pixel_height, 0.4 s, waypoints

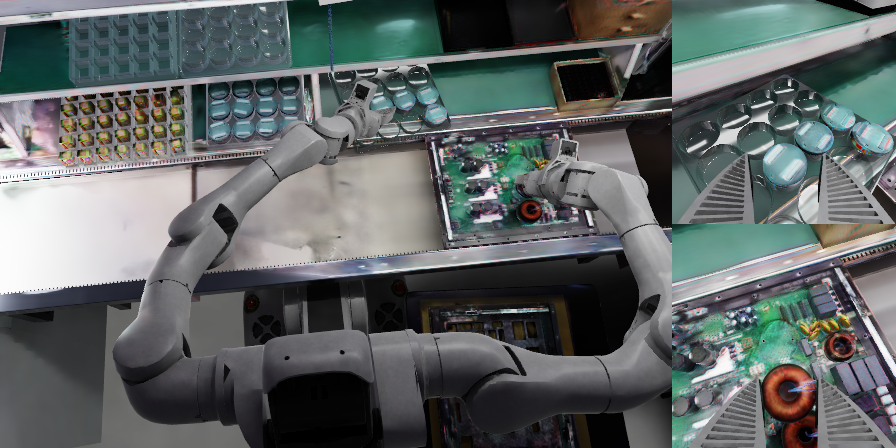R 469 1189 506, 7 92 40, 97 3 -22, 58. L 91 1173 726, 37 66 65, 88 -3 -47, 76. Camera 1252, -2 95 32, 100 2 0

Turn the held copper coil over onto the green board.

R533181063502499496493 L379105073499500503501
